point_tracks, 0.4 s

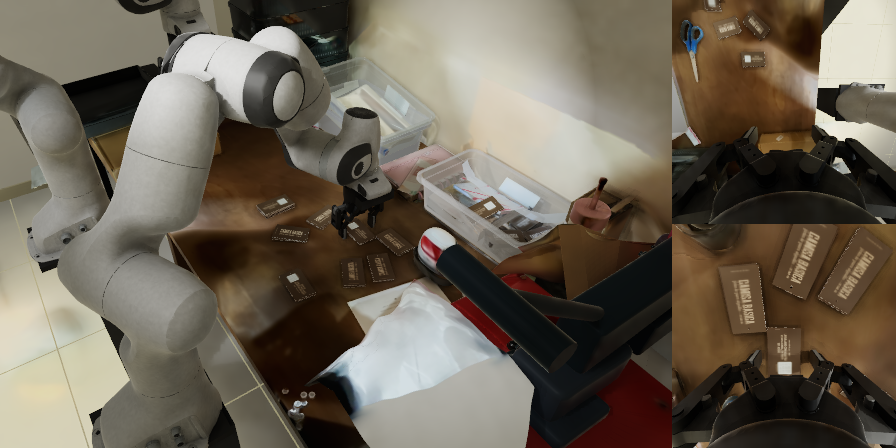R 54 12 1320, 0 76 65, -85 34 -41, 76. L -350 -324 1277, -2 77 64, -82 35 -45, 85. Camera 886, 0 -76 -65
0: (358.7, 190.9, 1.242)
1: (372.8, 222.4, 1.339)
2: (341.2, 235.5, 1.300)
10: (185.7, 43.7, 1.201)
11: (172.9, 97.2, 1.253)
12: (213.4, 87.2, 1.301)

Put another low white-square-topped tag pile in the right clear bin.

0: (358.5, 190.6, 1.243)
1: (372.4, 222.0, 1.340)
2: (340.9, 235.1, 1.301)
